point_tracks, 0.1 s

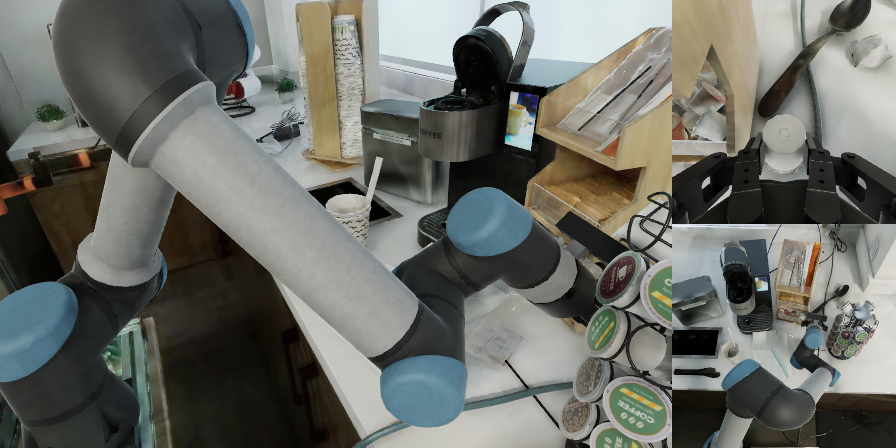R 369 139 579, 74 50 45, 21 46 -86, 32. Camera 488, -8 -87 -48
0: (560.8, 287.3, 0.526)
1: (591.3, 313.0, 0.602)
2: (620.2, 338.5, 0.556)

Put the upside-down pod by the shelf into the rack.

0: (555.0, 278.4, 0.524)
1: (597.8, 314.3, 0.582)
2: (608.2, 324.1, 0.565)
